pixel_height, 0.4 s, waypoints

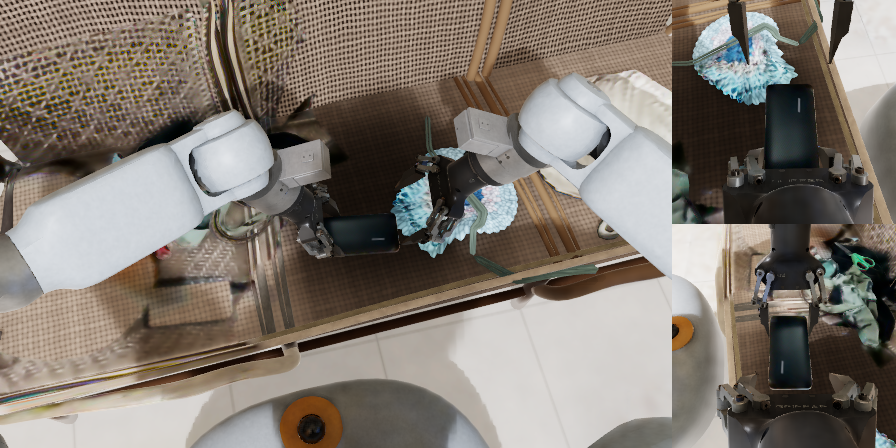R 96 852 391, -56 83 -4, -8 0 100, 87. L 5 904 383, 43 90 3, 9 0 -100, 65. Camera 994, 0 91 41, 100 0 0

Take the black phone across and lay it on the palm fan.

R376231092500500500501 L339235090500500500460
